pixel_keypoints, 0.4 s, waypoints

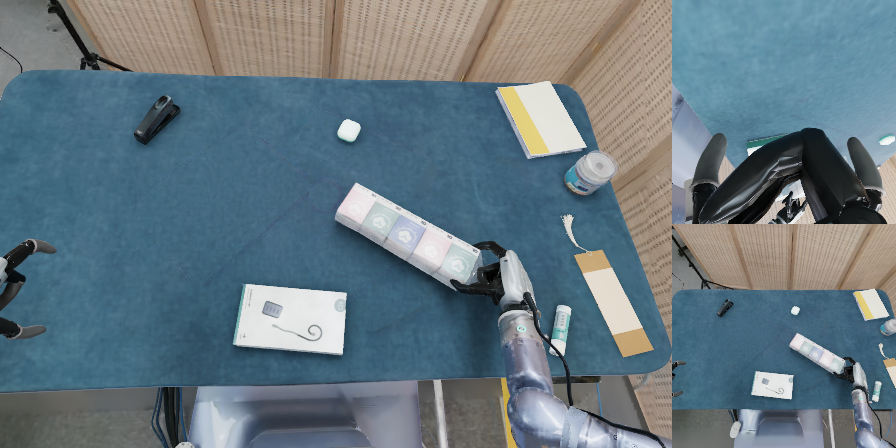R 236 80 741, -79 -27 55, 53 -75 40, 66, tips -30 90 120, -42 147 132, -40 74 83, -54 73 72, -70 70 65. L -424 97 577, 51 16 85, 2 -98 17, 101, tips 24 71 132, 33 163 131, 38 77 89, 45 79 65, 59 73 55. Camera 748, 8 -42 -91

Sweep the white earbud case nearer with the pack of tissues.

R695599498623577510631551485
